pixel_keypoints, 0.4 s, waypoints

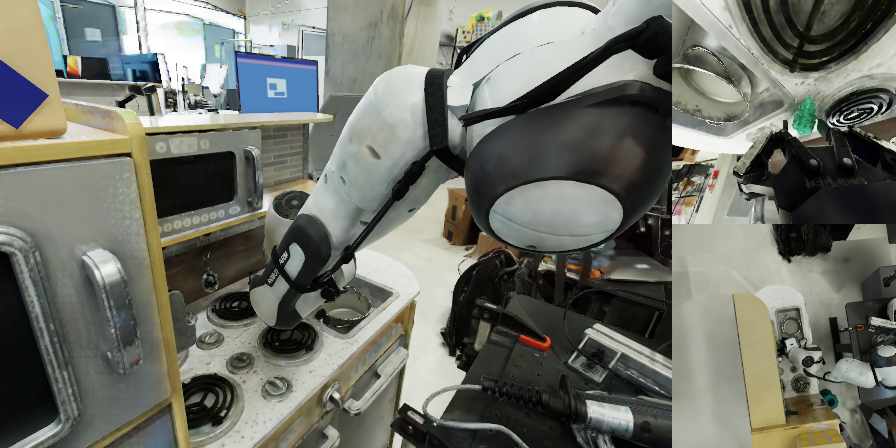R -133 160 820, -19 57 80, -96 5 -27, 56. Camera 484, 5 -93 -36

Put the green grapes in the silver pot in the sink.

R447570504457602503429607505
